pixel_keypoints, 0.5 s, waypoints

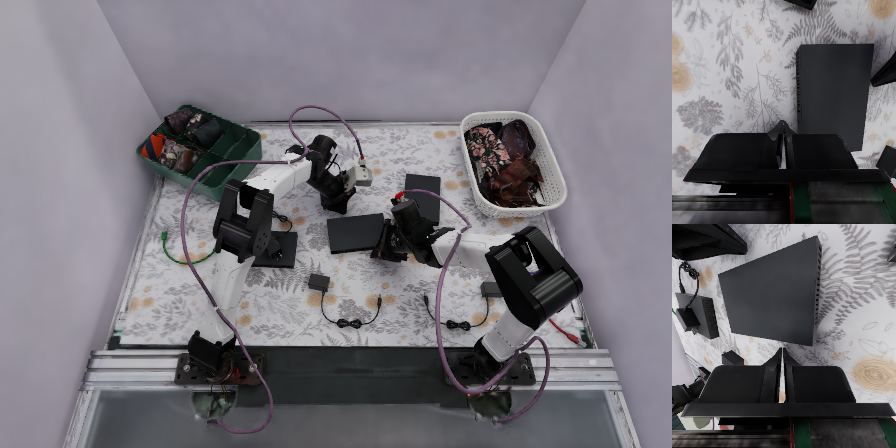R 102 76 1039, -45 0 89, 87 20 44, 0. L 23 -40 1114, 65 43 63, 7 79 -61, 0. Camera 950, -2 -52 -85

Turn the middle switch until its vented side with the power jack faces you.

R566548500 L479448497509483497508475497
